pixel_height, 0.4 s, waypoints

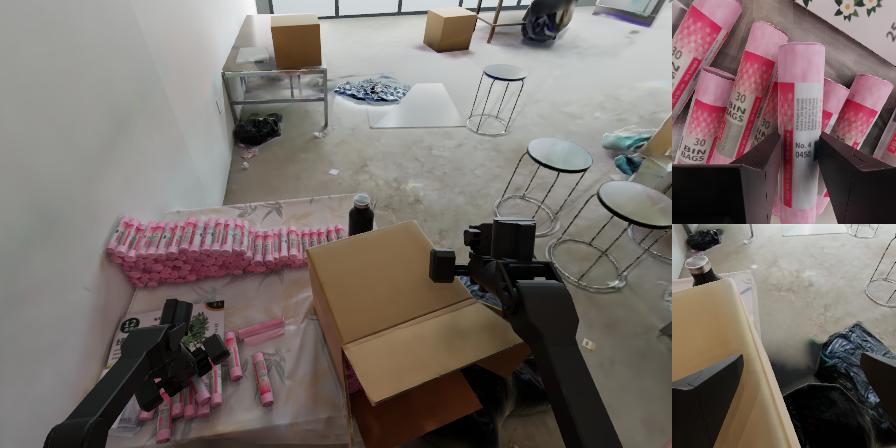R 265 523 418, 2 60 80, 100 1 -3, 86. L -344 774 266, -8 99 9, 78 0 63, 21. Camera 819, -1 71 71, 100 1 0

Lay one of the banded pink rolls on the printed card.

R466258296 L192377056500500500493
